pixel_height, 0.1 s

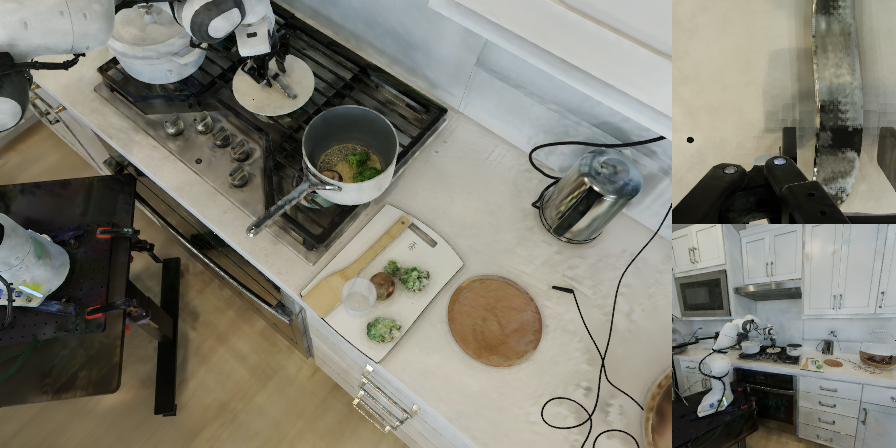R -145 889 845, 11 99 10, 64 -15 76, 46. Camera 955, 0 90 45, 100 0 0

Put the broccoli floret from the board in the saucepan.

R275074069500500500503
